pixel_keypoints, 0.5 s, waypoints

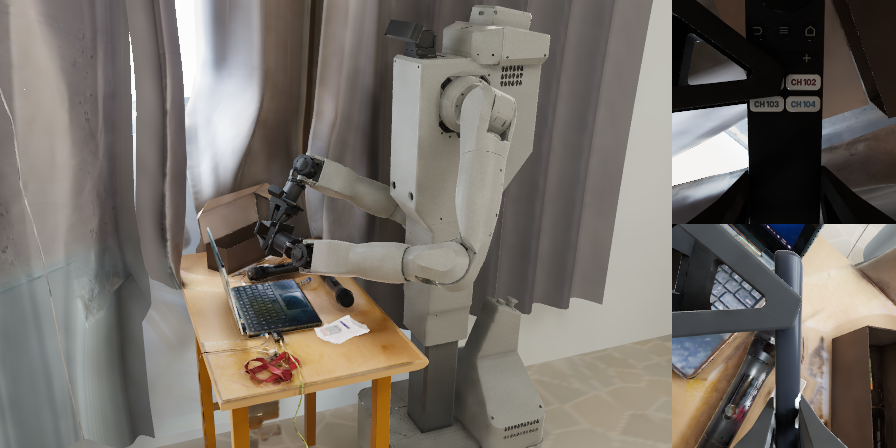R -195 5 2049, -48 87 -11, -82 -40 41, 13. L -220 16 1992, -65 -36 67, -39 91 11, 40. Camera 874, 0 -94 -34

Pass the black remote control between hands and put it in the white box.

R456452501441504502434500500 L451529500423524501432489499
